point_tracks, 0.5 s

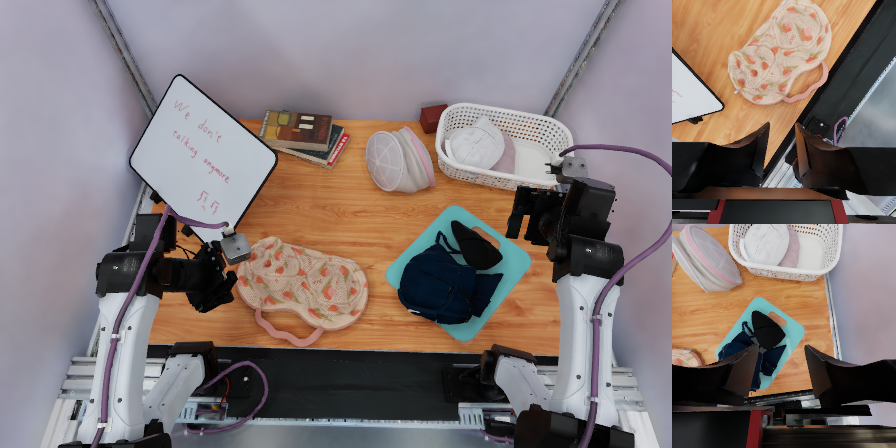R 387 -4 826, 12 -36 93, 99 11 -9, 76. L -213 125 818, 56 13 82, 49 74 -46, 37. Camera 955, -1 -51 -86
0: (554.3, 246.6, 0.715)
1: (507.4, 219.3, 0.831)
2: (557.6, 224.5, 0.822)
10: (172.3, 288.1, 0.721)
11: (232.1, 300.3, 0.806)
12: (221.2, 276.7, 0.831)

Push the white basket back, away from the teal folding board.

0: (555.7, 277.2, 0.680)
1: (503.0, 250.8, 0.799)
2: (555.2, 255.3, 0.793)
10: (172.3, 288.2, 0.721)
11: (232.2, 300.6, 0.805)
12: (221.1, 276.7, 0.832)
